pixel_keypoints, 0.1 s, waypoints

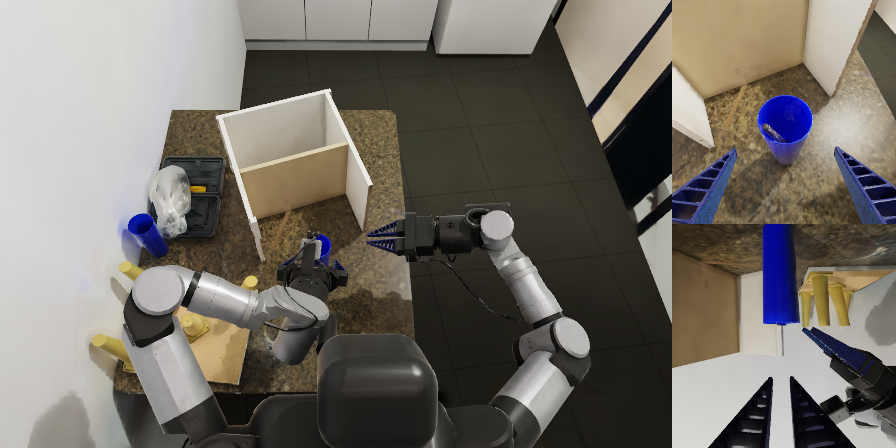R 84 36 1083, -94 8 33, -10 87 -49, 18. L -50 87 1098, 6 -43 90, 100 9 -2, 94. Camera 1172, 2 -49 -87

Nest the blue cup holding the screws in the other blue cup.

R585517500535514498534531501 L475586519505550517456544517
